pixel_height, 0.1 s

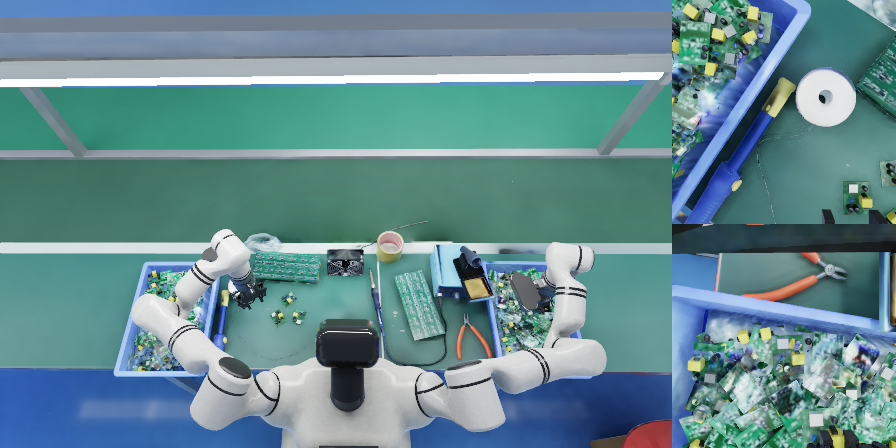R 559 1149 438, 14 99 4, -18 -2 98, 14. L -253 1136 446, 0 100 0, 82 0 57, 33. Camera 1279, -1 85 53, 100 1 0

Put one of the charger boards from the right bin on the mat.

R530306130500500501486 L254302143500500500501
